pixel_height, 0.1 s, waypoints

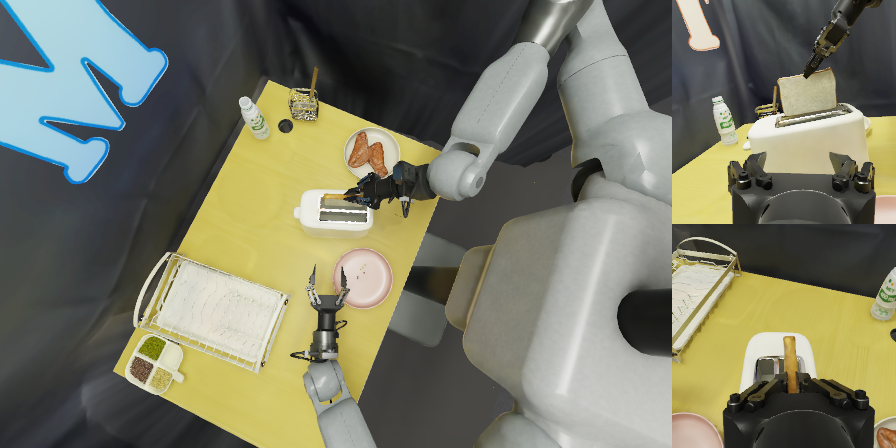R 24 709 182, -69 72 3, 4 0 100, 11. L -22 778 -12, 3 20 98, 98 19 -7, 80. Camera 953, 0 99 15, 100 0 0

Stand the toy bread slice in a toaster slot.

R345199228500499499499 L329268175501500500499
